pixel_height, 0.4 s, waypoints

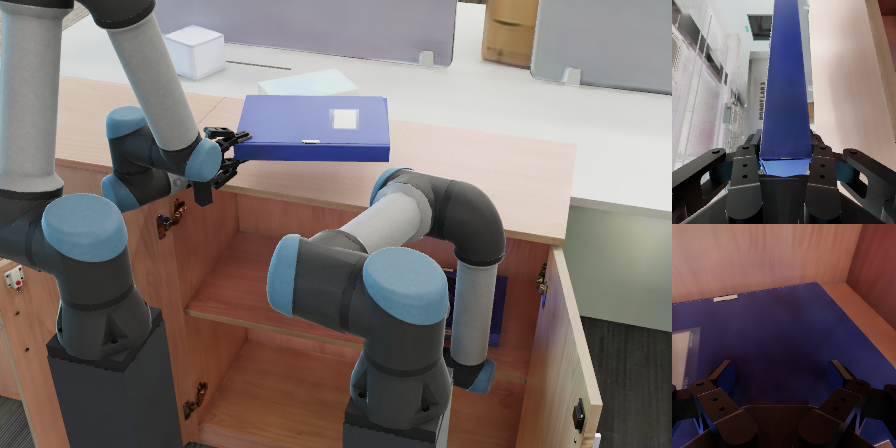R 290 1284 1581, 43 54 72, 86 0 -51, 85. L -189 814 1514, 76 0 65, 0 100 0, 35. Camera 1336, 0 55 83, 100 0 0

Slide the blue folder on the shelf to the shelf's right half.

R467309048499502500500 L243147521500500500466
